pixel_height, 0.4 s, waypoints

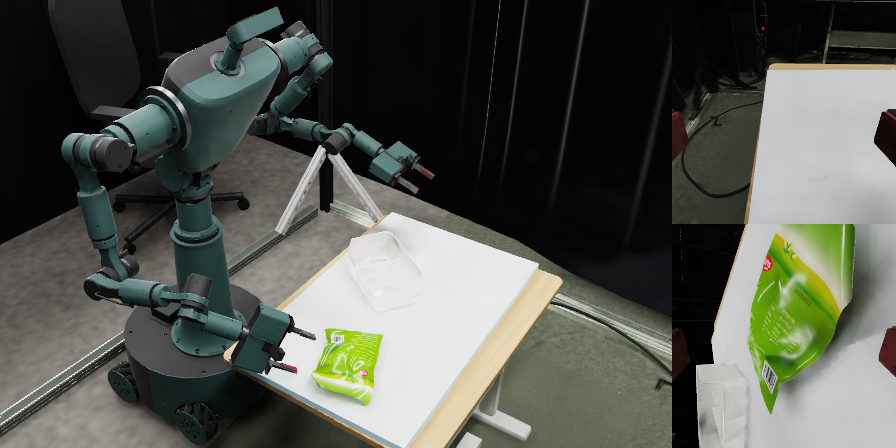R -81 1229 1265, 86 50 10, -46 85 -26, 86. L 255 1145 1893, 78 32 -54, -57 -1 -82, 86. Camera 1315, 0 56 83, 100 0 0

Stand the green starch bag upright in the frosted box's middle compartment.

R298359087515505493499 L422183168500500500500
